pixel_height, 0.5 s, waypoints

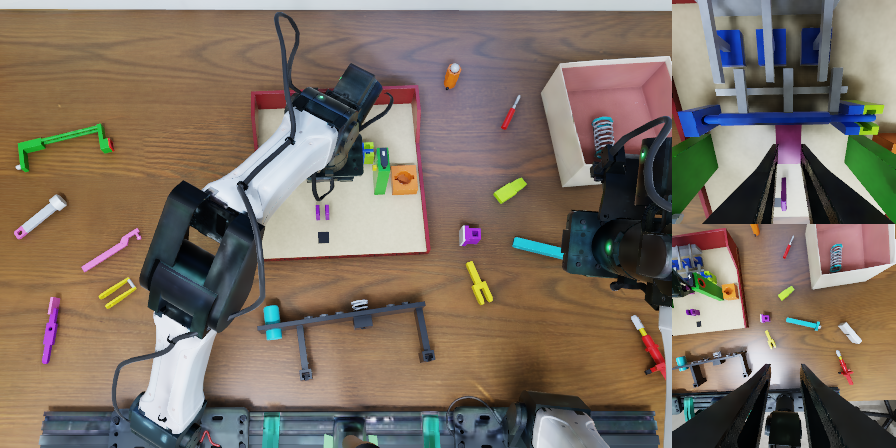R 294 632 196, 2 93 36, 100 0 -7, 31. L -8 845 385, -1 98 21, 100 0 4, 23. Camera 900, 0 95 32, 100 0 0

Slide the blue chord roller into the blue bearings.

R584240269501500500499 L326170055500499500495
